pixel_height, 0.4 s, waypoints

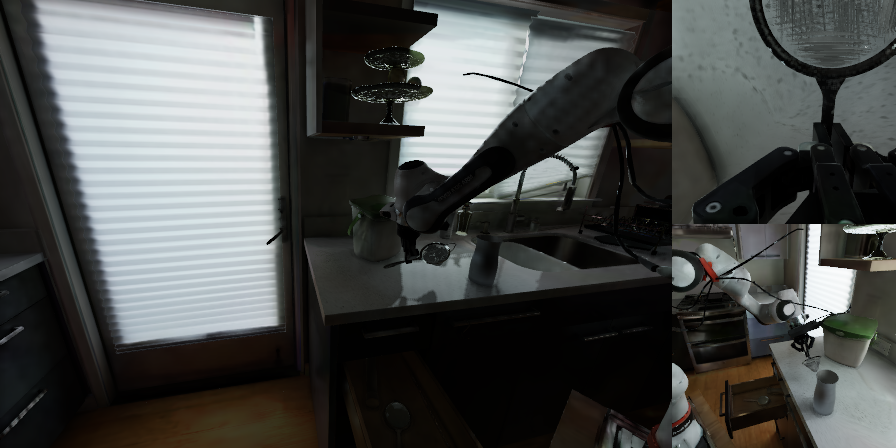R 258 356 781, 17 93 31, 8 30 -95, 9. Camera 437, 1 29 96, 100 -2 0

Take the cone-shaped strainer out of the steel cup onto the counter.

R406268051504499501491
